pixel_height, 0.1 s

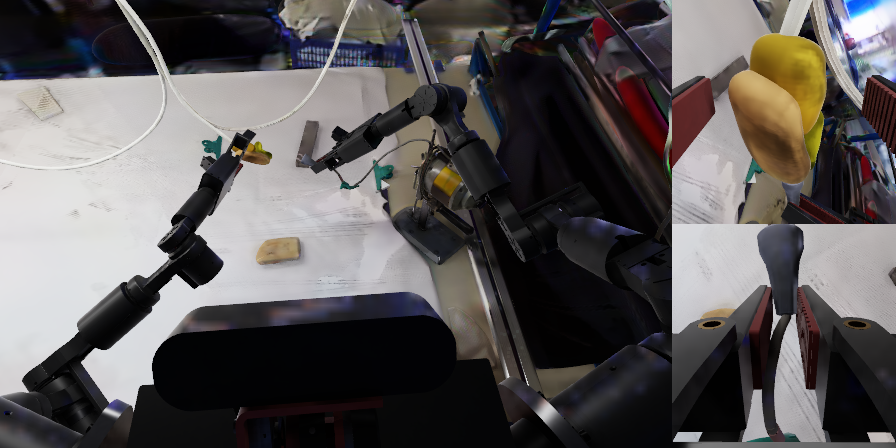R -51 765 809, -62 74 28, 45 4 89, 14. L -223 689 788, 17 27 95, 45 -88 17, 85. Camera 1054, -1 78 63, 100 1 0

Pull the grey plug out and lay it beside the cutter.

R334174248498523493486 L244149367500500500501
